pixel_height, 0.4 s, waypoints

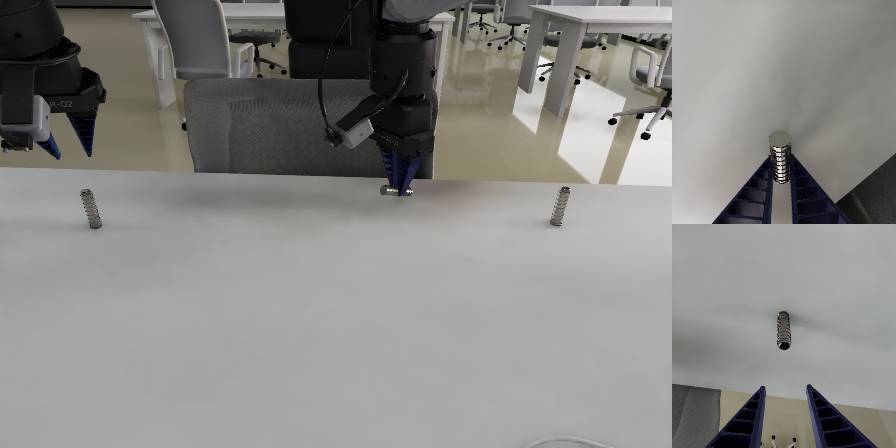R -347 215 553, -8 95 30, -97 0 -24, 36. L 97 304 629, 0 100 2, -53 -1 84, 15. Camera 332, 0 51 86, 100 0 0

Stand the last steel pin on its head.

R072152118500500500499 L399193019509503482485
